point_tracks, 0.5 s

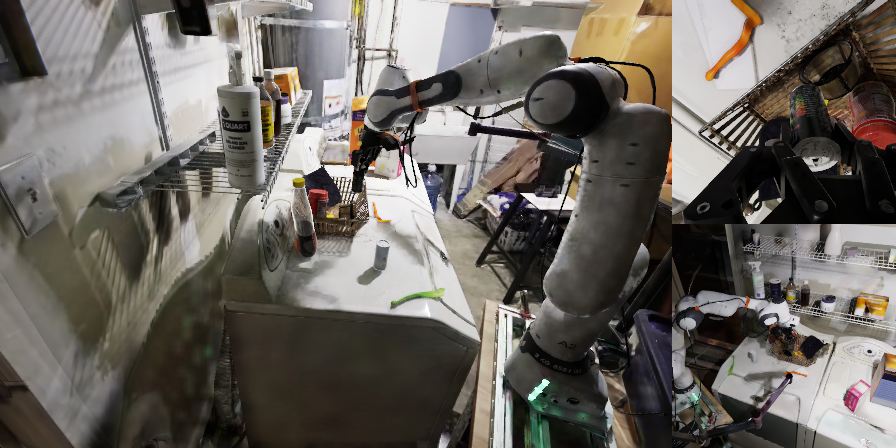R 83 -179 1101, -25 72 65, -66 37 -66, 41. Camera 630, 6 -85 -53
0: (371.9, 139.7, 1.023)
1: (365.9, 168.9, 1.121)
2: (355.0, 173.5, 1.081)

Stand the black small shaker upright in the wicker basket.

0: (361.7, 135.6, 1.083)
1: (353.7, 165.0, 1.168)
2: (350.0, 166.5, 1.154)
